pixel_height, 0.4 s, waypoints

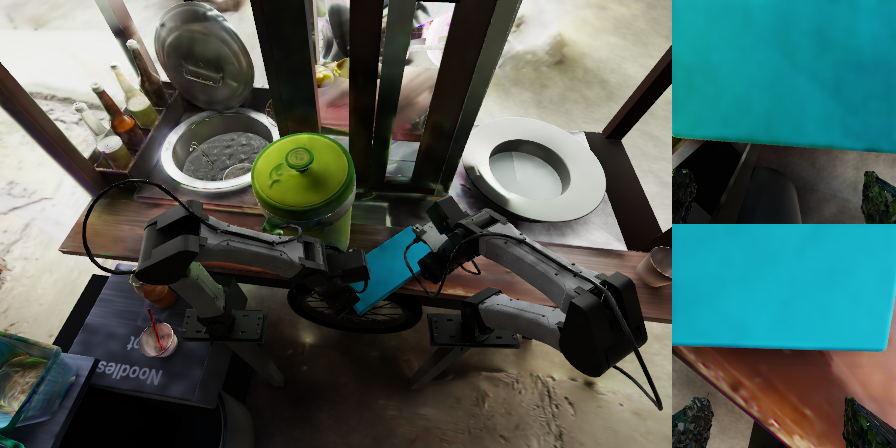R 232 799 384, -11 98 13, 81 1 58, 65. L -17 813 325, 17 97 16, 61 2 -79, 81. Camera 855, -2 83 55, 100 3 0

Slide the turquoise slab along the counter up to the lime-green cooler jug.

R432272028500503499499 L340298023497507501499
